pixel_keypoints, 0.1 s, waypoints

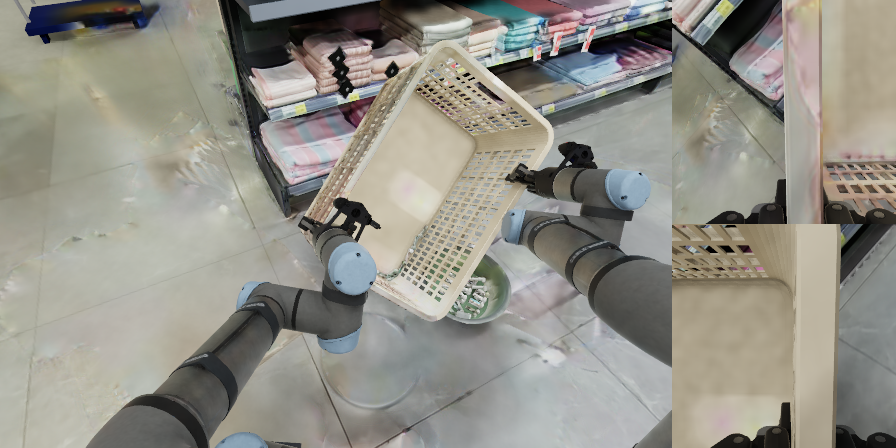R 485 -122 961, -24 -18 95, 82 49 30, 19. L -40 8 856, -22 -21 95, 81 49 30, 20. Camera 1107, -1 -66 -75

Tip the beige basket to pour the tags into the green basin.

R720444492682430494687436489 L500519509494498503487492509
